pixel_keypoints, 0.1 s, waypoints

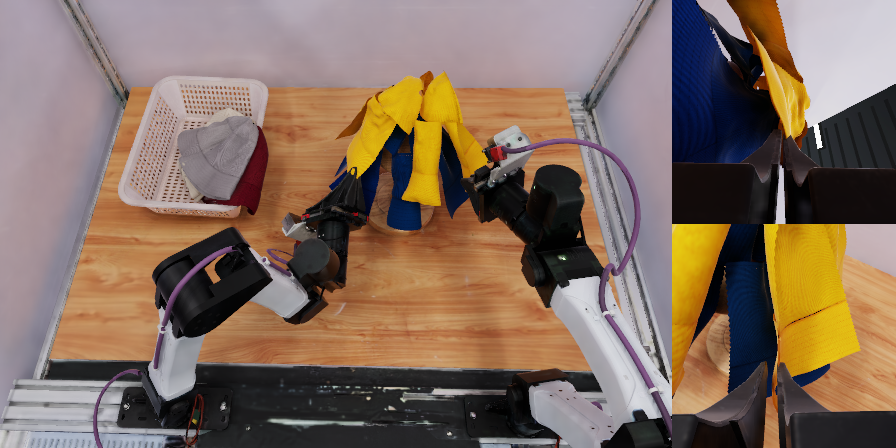R 225 -75 868, -44 -63 65, 87 -47 14, 8. L 28 -86 904, 8 -94 32, -69 -28 -67, 2. Camera 962, -2 -50 -87

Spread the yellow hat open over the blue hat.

R679499499627438501637431499 L512523499514423499520429496
